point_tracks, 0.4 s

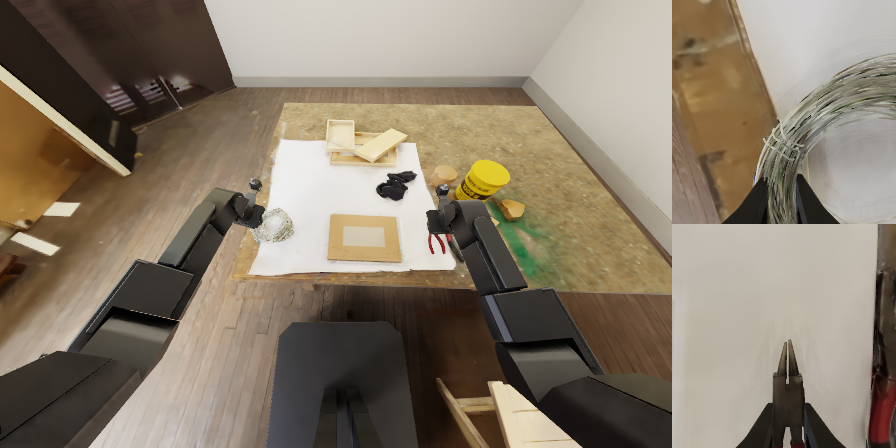R 311 11 648, 0 23 97, 100 -3 1, 16. L -257 -7 660, 8 29 95, 96 25 -15, 14. Base. Camera 617, 0 -50 -86
0: (453.7, 217.5, 0.532)
1: (427.0, 227.5, 0.648)
2: (438.0, 227.2, 0.649)
10: (238.1, 208.6, 0.546)
11: (262.6, 223.2, 0.658)
12: (253.2, 220.7, 0.663)
base: (0.000, 0.000, 0.000)

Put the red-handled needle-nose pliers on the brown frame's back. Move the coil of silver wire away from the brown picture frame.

0: (441.3, 216.4, 0.531)
1: (417.7, 227.1, 0.647)
2: (423.6, 226.0, 0.649)
10: (240.1, 201.0, 0.559)
11: (261.4, 215.7, 0.673)
12: (255.9, 214.5, 0.675)
